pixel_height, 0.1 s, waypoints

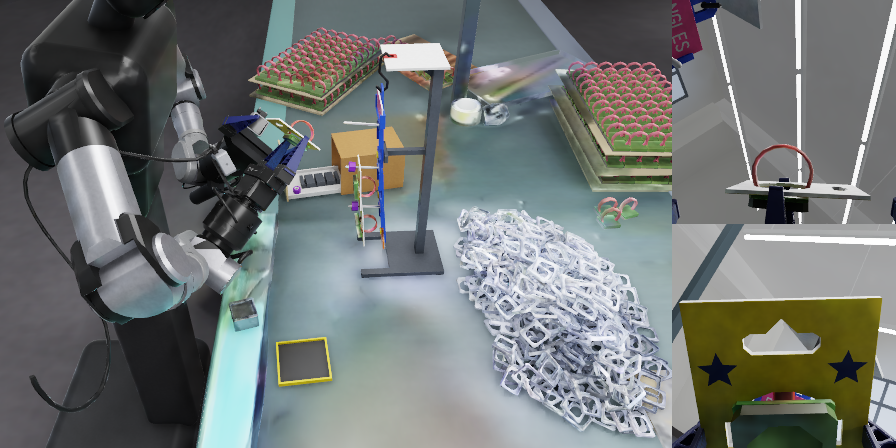R -80 580 968, 54 -58 61, 43 -43 -79, 73. L -129 617 1053, 70 -62 -35, -68 -73 -5, 102. Camera 962, -1 63 78, 100 1 0

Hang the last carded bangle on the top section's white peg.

R303152346501505517487 L279126333496496518501
